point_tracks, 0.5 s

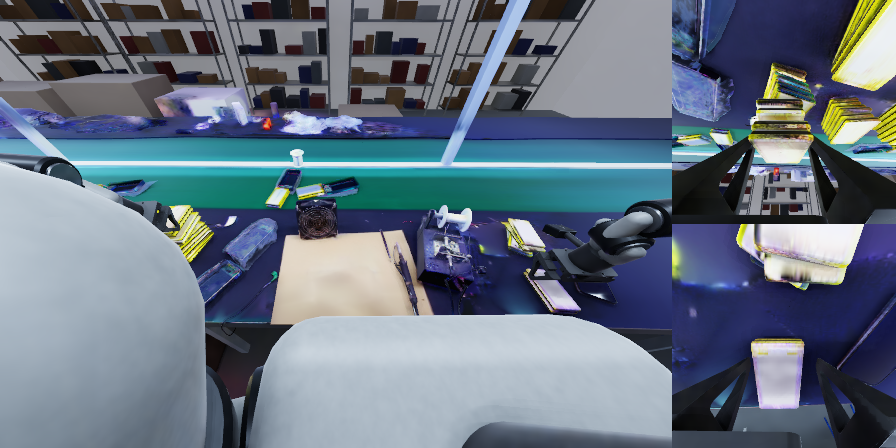R 575 143 506, 2 62 78, 100 4 -6, 82. L -458 11 500, -3 34 94, -100 7 -6, 60. Base. Camera 494, 0 -70 -72
0: (597.5, 255.3, 0.412)
1: (529.8, 276.0, 0.509)
2: (569.9, 278.2, 0.503)
10: (115.4, 209.7, 0.387)
11: (147.7, 229.2, 0.497)
12: (179.5, 226.9, 0.502)
base: (0.000, 0.000, 0.000)

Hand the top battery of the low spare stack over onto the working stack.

0: (593.1, 258.1, 0.419)
1: (527.2, 278.0, 0.516)
2: (566.5, 280.2, 0.510)
10: (118.0, 212.2, 0.391)
11: (157.7, 230.4, 0.503)
12: (173.0, 229.3, 0.506)
